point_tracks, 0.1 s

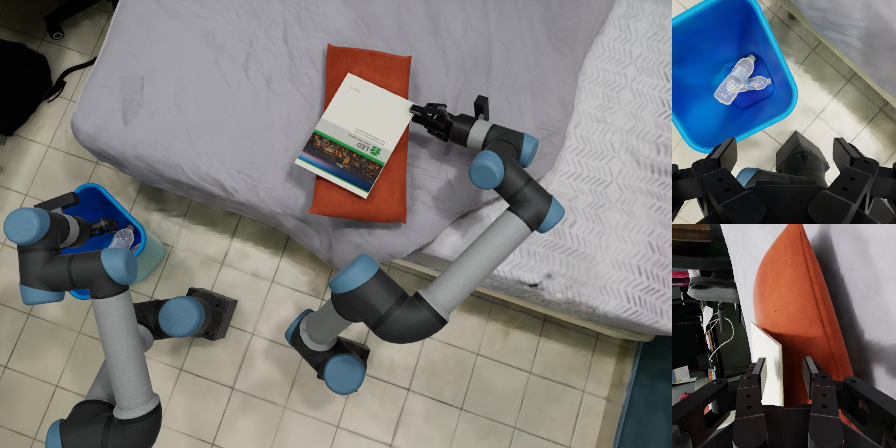R 211 -281 1248, -80 -40 46, 30 40 87, 34. L -609 29 1238, 1 9 100, 94 -35 3, 85. Camera 1804, 0 -15 -99
0: (460.6, 129.3, 1.193)
1: (416.4, 108.5, 1.224)
2: (419.5, 121.0, 1.271)
10: (71.6, 231.8, 1.118)
11: (116.8, 228.2, 1.239)
12: (77.9, 242.5, 1.236)

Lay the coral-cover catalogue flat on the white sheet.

0: (452.2, 125.9, 1.196)
1: (408.3, 105.2, 1.227)
2: (411.7, 117.8, 1.274)
10: (71.5, 231.8, 1.118)
11: (116.8, 228.2, 1.239)
12: (77.7, 242.5, 1.236)
